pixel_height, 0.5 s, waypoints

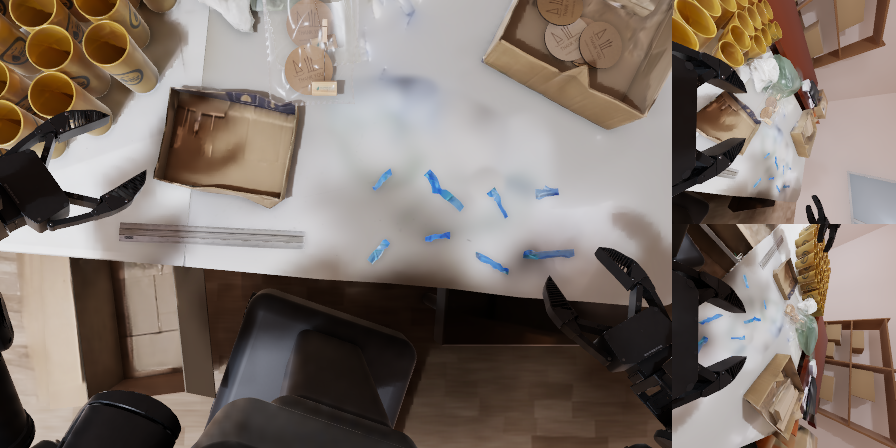R 349 671 -32, -42 47 78, 87 -3 48, 75. L -232 635 118, 72 44 53, 55 10 -83, 77. Camera 851, 4 100 3, 100 -4 0

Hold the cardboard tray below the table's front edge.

R470241153488470493486 L154197193492522514485
